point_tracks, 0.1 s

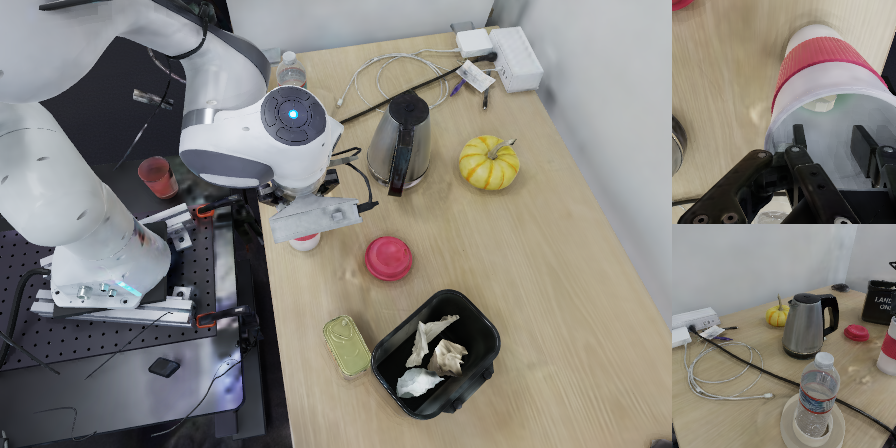R -68 -47 794, -7 21 98, -97 23 -11, 40. Camera 822, 0 -46 -89
0: (297.6, 178.4, 0.677)
1: (314.8, 195.1, 0.797)
2: (283.0, 202.2, 0.790)

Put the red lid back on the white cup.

0: (299.4, 162.1, 0.634)
1: (319.2, 183.7, 0.754)
2: (282.2, 190.0, 0.747)
